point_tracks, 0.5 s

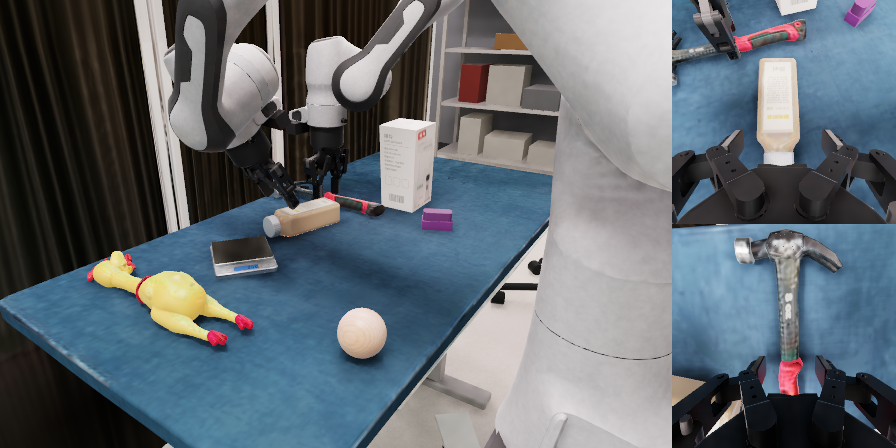R -21 -78 1122, 0 92 39, 61 -31 73, 54. L -106 -51 934, 40 68 61, 62 29 -73, 85. Camera 390, 0 -92 -38
0: (326.8, 139.7, 1.075)
1: (316.7, 194.8, 1.095)
2: (336.6, 186.6, 1.149)
10: (249.8, 149.6, 0.861)
11: (296.1, 205.0, 0.896)
12: (267.3, 191.2, 0.972)

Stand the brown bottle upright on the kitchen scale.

0: (330.3, 114.6, 1.033)
1: (320.6, 172.6, 1.051)
2: (340.0, 165.1, 1.107)
10: (262.5, 175.4, 0.899)
11: (306.6, 227.1, 0.936)
12: (277.5, 212.1, 1.011)
